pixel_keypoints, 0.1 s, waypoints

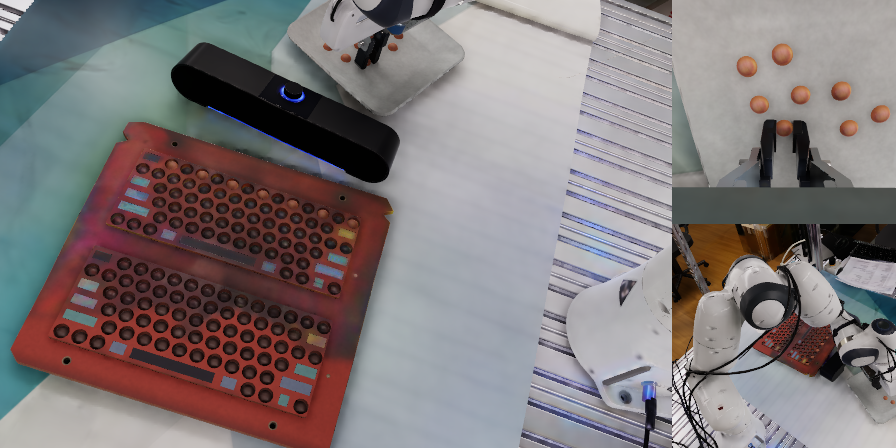R 46 -248 969, -18 47 86, 75 -50 43, 14. Camera 733, 18 -47 -87

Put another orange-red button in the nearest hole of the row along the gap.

R561133436532233444547221442
